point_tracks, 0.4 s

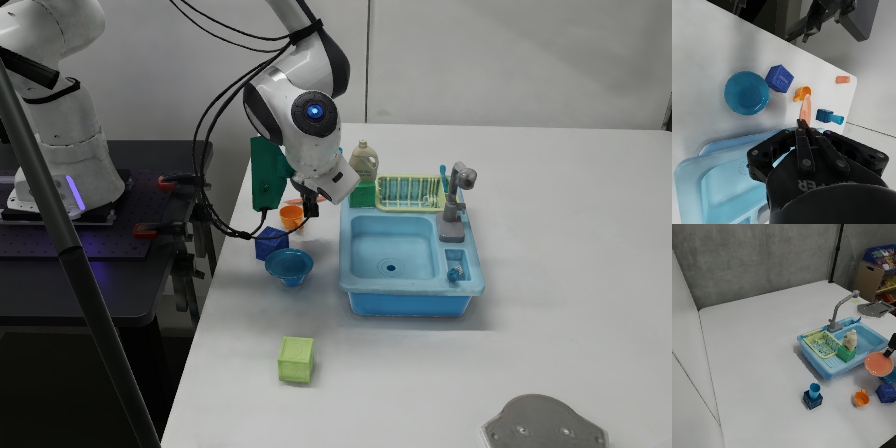R -55 -47 1209, -8 33 94, -7 -94 32, 4. Camera 846, 0 -81 -59
0: (310.3, 175.5, 1.096)
1: (308.5, 205.7, 1.205)
2: (307.8, 194.3, 1.213)

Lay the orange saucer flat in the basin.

0: (322.4, 169.9, 1.050)
1: (325.7, 204.0, 1.157)
2: (327.6, 194.4, 1.164)
